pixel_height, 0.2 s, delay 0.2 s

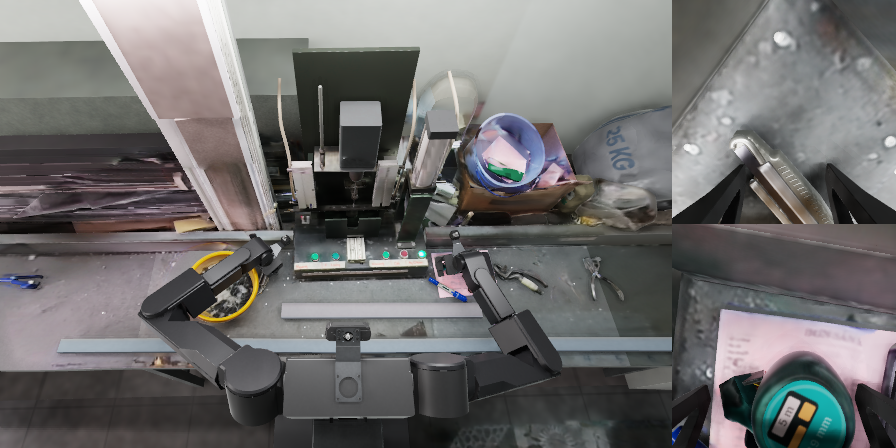R 398 1234 517, -7 93 36, 98 0 19, 99. L -230 1248 511, 5 100 8, 69 3 -73, 53. Camera 1266, 0 88 48, 100 0 0

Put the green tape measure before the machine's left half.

R450266025498500500500 L279269021505497491491
